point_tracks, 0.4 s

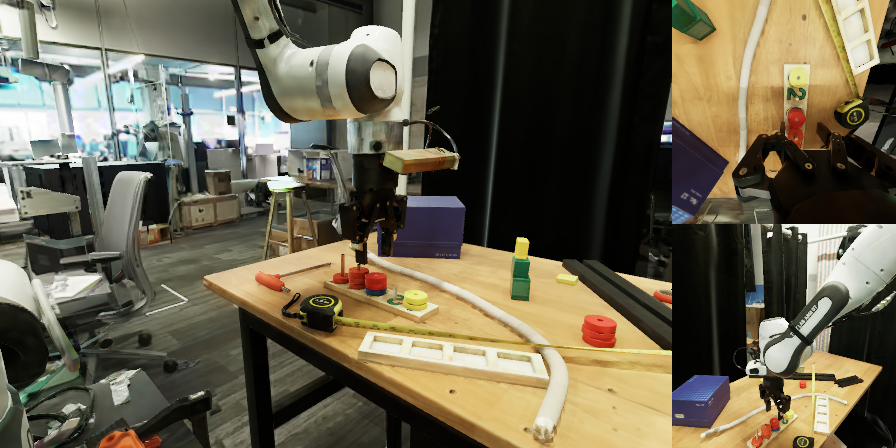R 65 52 662, 2 98 21, -73 16 -67, 56. Camera 271, -2 -98 -21
0: (374.9, 183.7, 0.637)
1: (389.4, 250.7, 0.687)
2: (359.2, 260.3, 0.637)

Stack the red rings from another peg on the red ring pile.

0: (376.1, 187.5, 0.640)
1: (390.5, 253.9, 0.690)
2: (360.4, 263.7, 0.640)
